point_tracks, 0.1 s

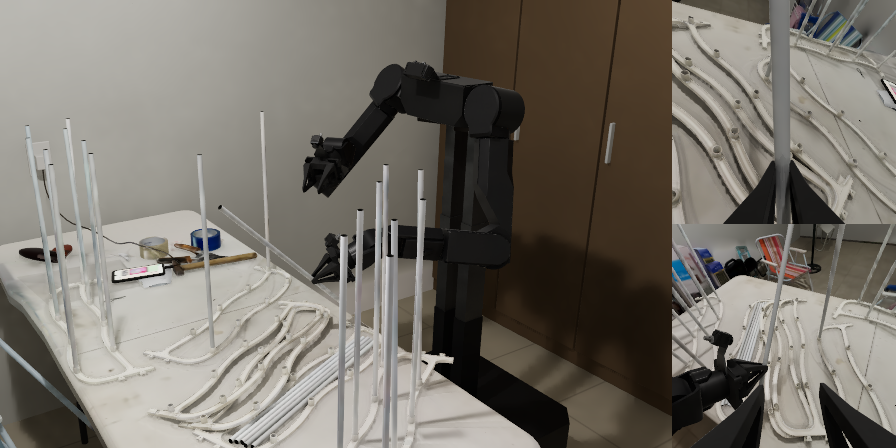R -63 -94 1874, -38 70 -60, -90 -11 43, 42. L -53 140 1808, -86 51 1, -36 -61 70, 10. Camera 921, 0 -94 -34
0: (329.8, 159.4, 1.946)
1: (322.8, 189.7, 1.860)
2: (302.3, 187.6, 1.887)
10: (355.3, 254.6, 1.807)
11: (313.3, 274.7, 1.818)
12: (317.3, 282.5, 1.797)

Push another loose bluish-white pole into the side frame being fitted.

0: (329.8, 159.5, 1.946)
1: (322.9, 189.7, 1.860)
2: (302.4, 187.6, 1.887)
10: (356.7, 248.9, 1.832)
11: (313.0, 262.9, 1.841)
12: (314.6, 268.1, 1.826)
